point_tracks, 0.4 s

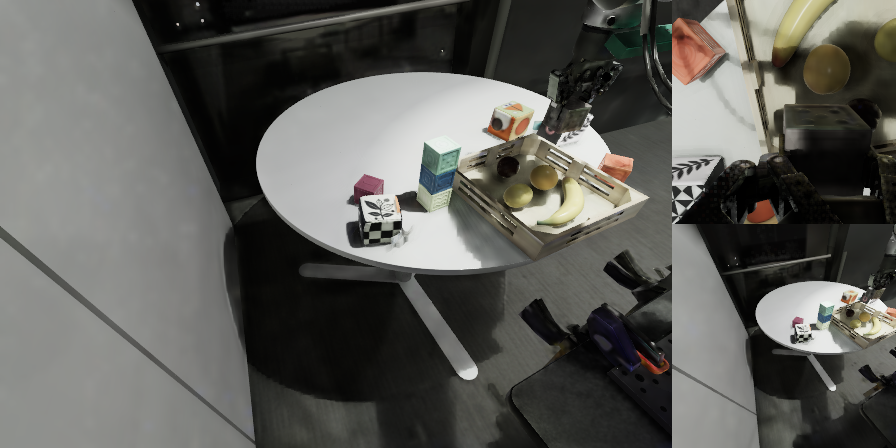R 491 -238 691, 7 70 71, -98 20 -10, 49. Camera 527, -7 -70 -71
0: (595.4, 50.8, 0.606)
1: (582.2, 109.2, 0.695)
2: (552.7, 114.5, 0.688)

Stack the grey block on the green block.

0: (481.3, 42.4, 0.546)
1: (472.3, 108.6, 0.635)
2: (459.5, 112.2, 0.628)
